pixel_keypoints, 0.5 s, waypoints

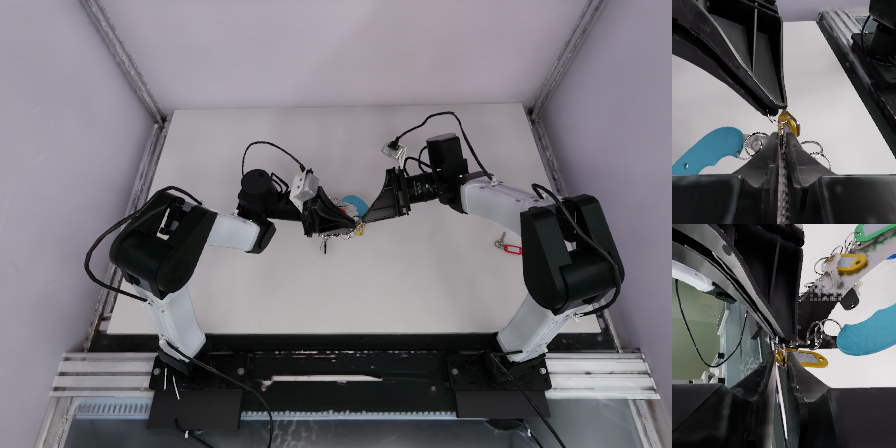R 70 -20 789, -97 17 18, 18 -2 98, 3. L 25 -6 791, 99 9 -13, -15 85 -51, 2. Camera 853, -3 -49 -87

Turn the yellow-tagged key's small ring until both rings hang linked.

R591475496532483502533483494 L457488501511501503512491499
